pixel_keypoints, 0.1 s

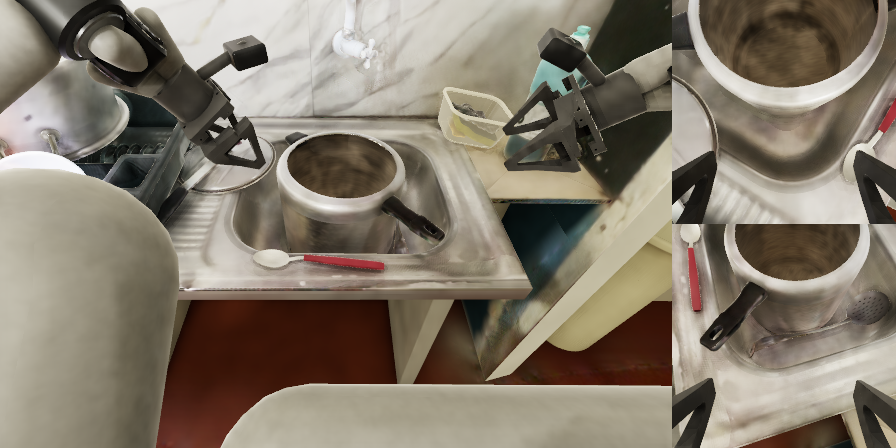R 249 -111 466, -69 32 66, 31 -69 65, 89. L -133 -114 484, 45 39 80, 52 61 -59, 89. Base. Camera 419, 0 -69 -72

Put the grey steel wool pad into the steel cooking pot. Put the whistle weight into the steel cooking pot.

R782310500 L341295500 B509499500
